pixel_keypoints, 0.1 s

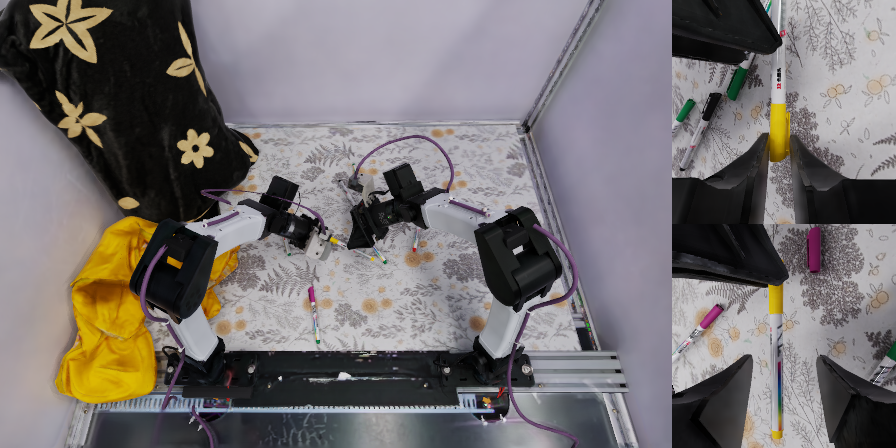R 45 35 999, -78 25 57, 41 -47 78, 46. L -23 35 1013, 80 32 51, -41 91 6, 13. Camera 972, -2 -50 -87

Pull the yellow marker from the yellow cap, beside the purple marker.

R559510506513539507522522502 L450498501490526499492515499
